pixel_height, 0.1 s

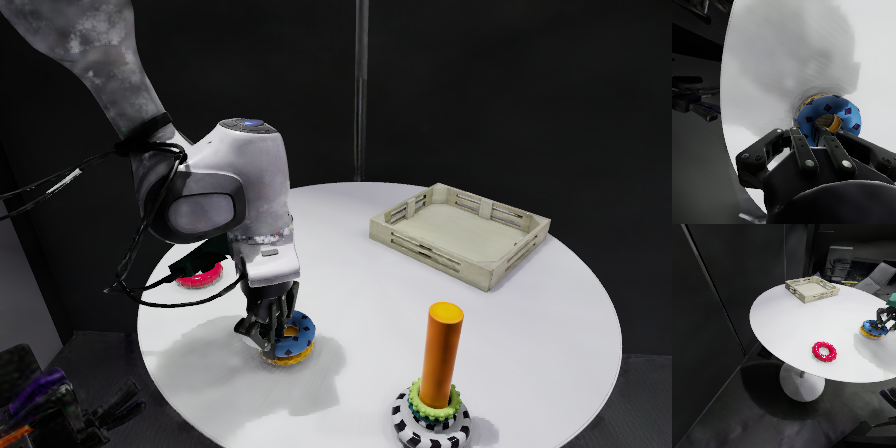R -99 492 502, 0 100 -2, 44 2 90, 21. Camera 528, 0 48 87, 100 1 0

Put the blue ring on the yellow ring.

R274347032502500500533
